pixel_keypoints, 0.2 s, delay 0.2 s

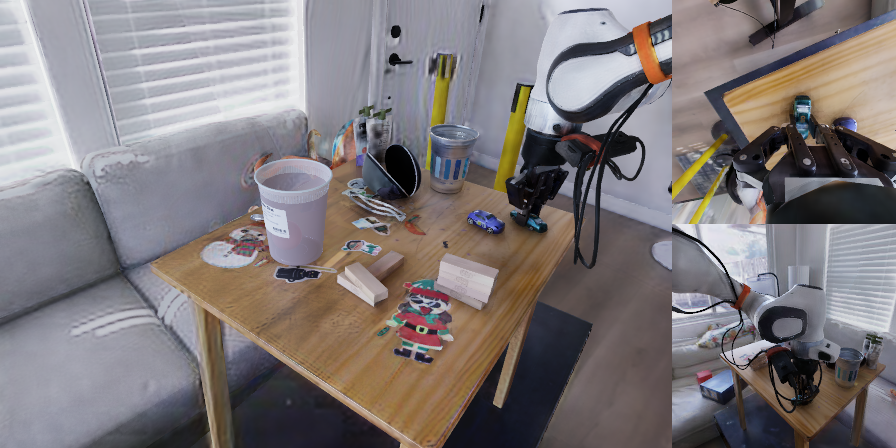R 352 -12 834, -2 86 50, -87 23 -43, 26. Camera 434, 1 -85 -52

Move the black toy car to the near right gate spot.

R706397498703481505677494493
